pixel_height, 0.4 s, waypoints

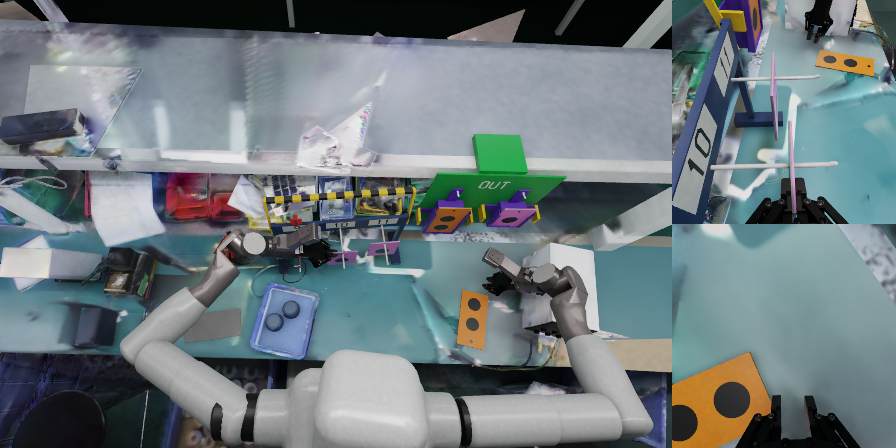R 530 1160 286, -27 94 21, 61 0 79, 21. L 11 1000 333, 86 51 8, 9 0 -100, 4. Camera 1222, 2 92 39, 100 -2 0

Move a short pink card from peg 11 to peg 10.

R488283062500500500501 L334247218500500500496
